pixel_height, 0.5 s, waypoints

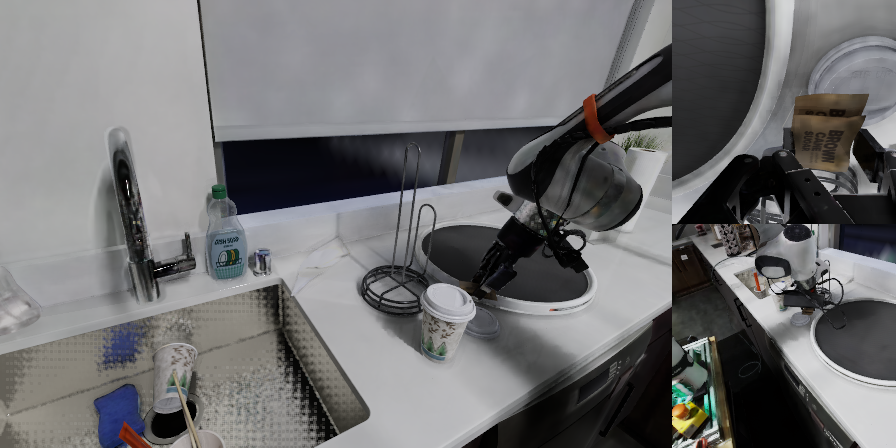R 323 398 581, -37 92 8, -31 -4 -95, 46. Camera 462, 2 41 91, 100 -4 0

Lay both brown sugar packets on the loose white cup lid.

R479311034504498498486
